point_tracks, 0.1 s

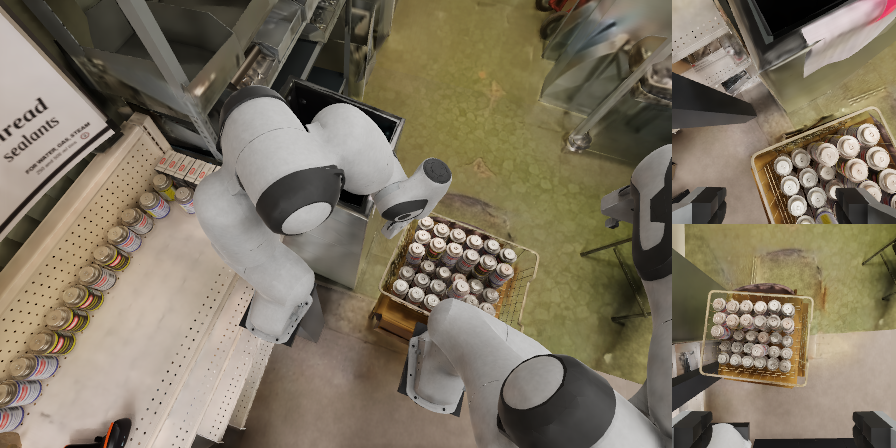R 608 13 648, 0 40 92, 93 34 -15, 78. L 209 -9 968, -6 39 92, 75 -59 29, 61. Camera 1029, 0 -40 -92
0: (698.1, 203.1, 0.539)
1: (611.2, 222.5, 0.656)
2: (663.0, 238.9, 0.641)
10: (416.5, 203.3, 0.858)
11: (414.3, 213.3, 0.980)
12: (395.7, 229.0, 0.956)

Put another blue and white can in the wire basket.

0: (698.0, 203.1, 0.539)
1: (611.2, 222.5, 0.656)
2: (663.0, 238.9, 0.641)
10: (404.4, 196.7, 0.856)
11: (404.1, 207.6, 0.978)
12: (384.4, 223.0, 0.955)
